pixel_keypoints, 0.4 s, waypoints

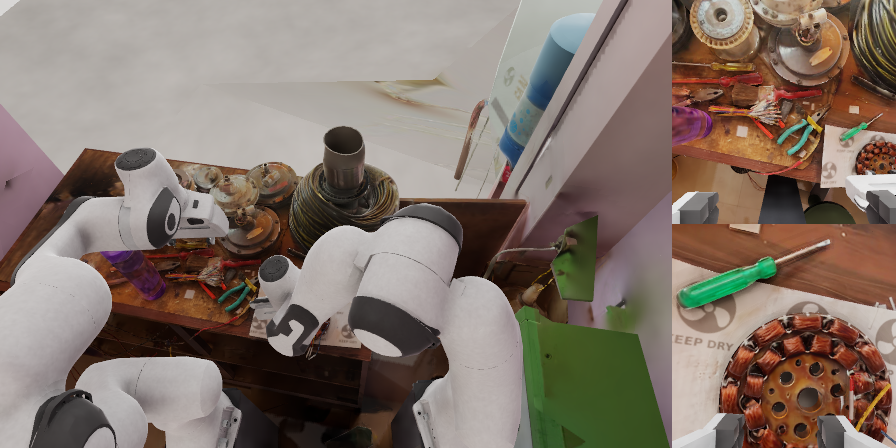R -107 253 1098, 10 55 83, 99 -12 -5, 41. L -341 38 932, 3 55 84, 100 -4 -2, 78. Camera 1105, -2 -56 -83

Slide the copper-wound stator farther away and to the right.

R443614513441642512466638511
